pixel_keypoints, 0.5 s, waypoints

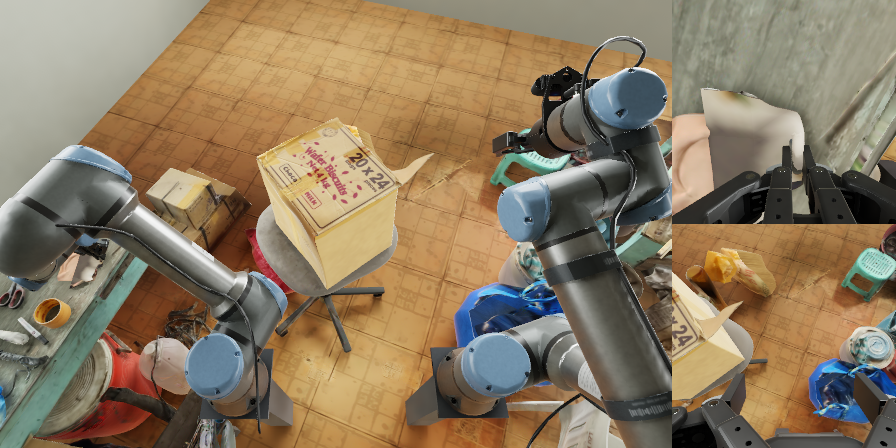R 370 -144 806, 1 4 100, 100 0 -1, 87. L -759 102 1296, 1 50 86, 100 -5 2, 11. Camera 1173, -2 -50 -86

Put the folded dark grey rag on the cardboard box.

L246521500270547500263548500
